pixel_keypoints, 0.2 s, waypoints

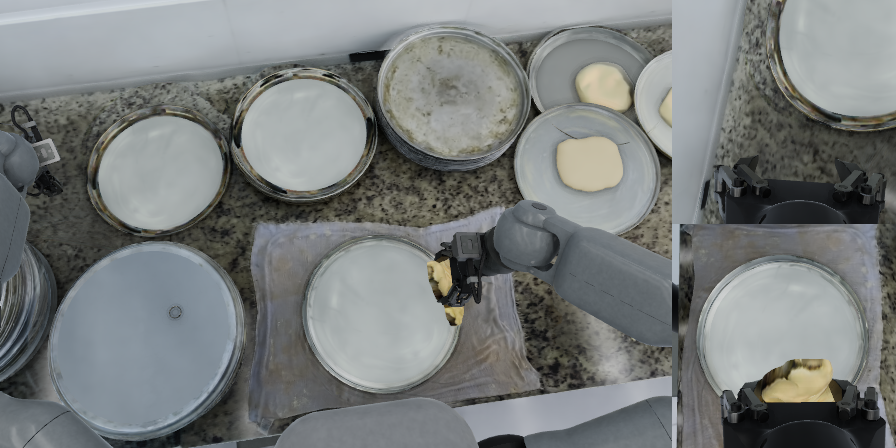R 198 113 1116, -27 33 90, -7 -94 32, 76. L -611 -129 1230, -19 -12 97, 35 92 18, 89. Camera 1284, 0 -33 -95

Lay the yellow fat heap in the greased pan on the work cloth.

R624566519597624518592557516 L199412500229448500205373499
